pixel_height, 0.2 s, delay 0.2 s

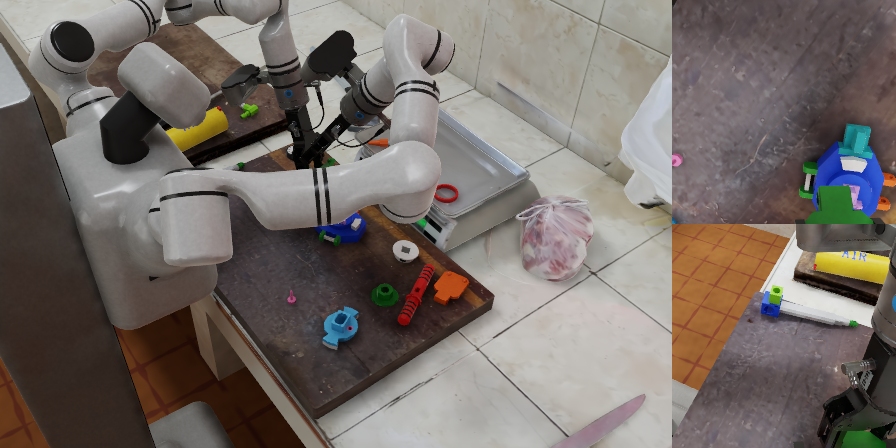R -32 721 965, -45 81 38, 54 -10 84, 58. L -40 823 1020, 23 95 -19, 32 11 94, 50. Camera 1010, 0 68 73, 100 0 0

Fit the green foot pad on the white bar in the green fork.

R319131299487495496501 L305159216500511484487
